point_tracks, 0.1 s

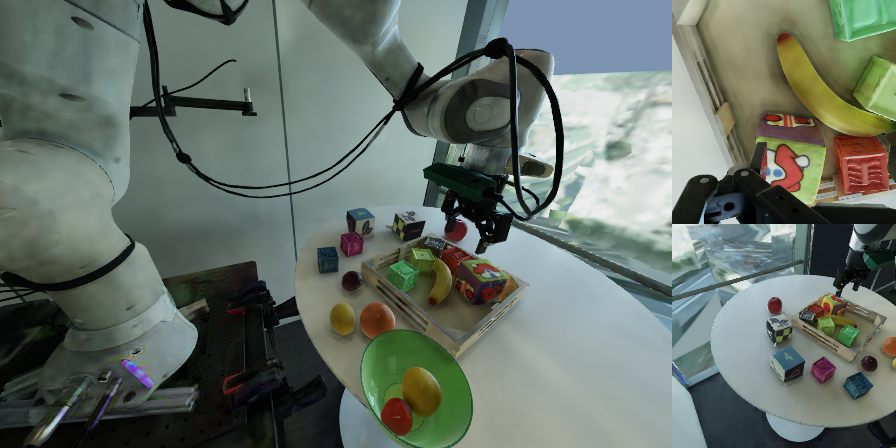R 292 42 508, 0 87 50, -30 -47 83, 88. Camera 427, 2 -88 -48
0: (479.5, 193.2, 0.448)
1: (482.6, 255.9, 0.463)
2: (446.2, 230.4, 0.552)

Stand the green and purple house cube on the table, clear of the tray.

0: (498.2, 197.5, 0.451)
1: (498.6, 260.4, 0.462)
2: (462.1, 234.1, 0.555)
